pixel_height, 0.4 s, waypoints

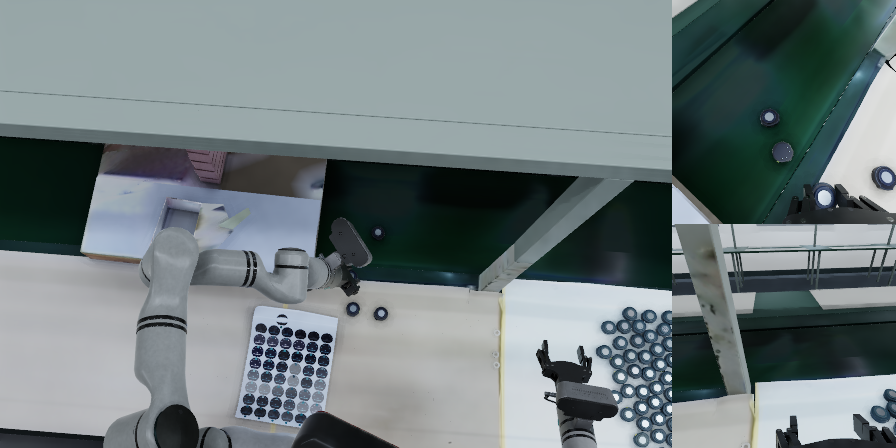R 443 1341 139, 13 58 80, 99 -1 -16, 64. L 30 1399 303, 33 93 18, 51 -2 -86, 29. Camera 1459, 0 96 28, 100 0 0

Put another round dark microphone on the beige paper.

L358302057501469501489
